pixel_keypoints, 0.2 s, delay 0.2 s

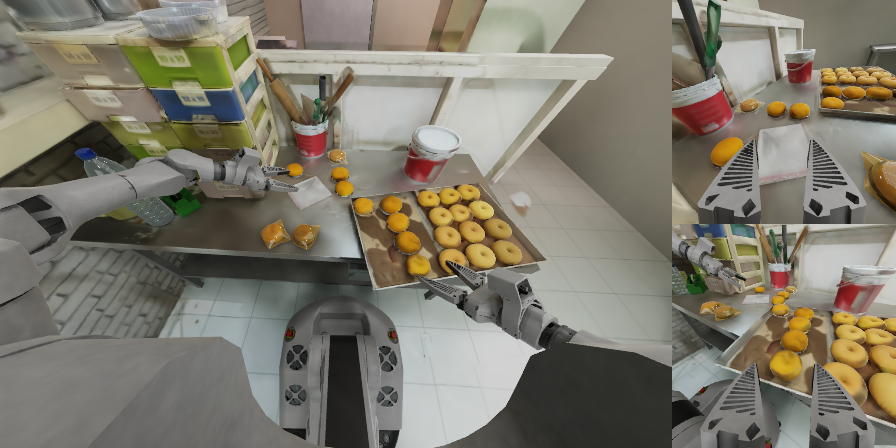R 295 141 553, -37 -24 90, 89 -37 27, 96. L -181 -174 752, 73 -5 68, 45 78 -43, 92. Base. Head 0 54. Camera 612, 0 -59 -81

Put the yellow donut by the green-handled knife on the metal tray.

R642607500583586498615558502 L442395553474406572454384555 B500500500 E500499
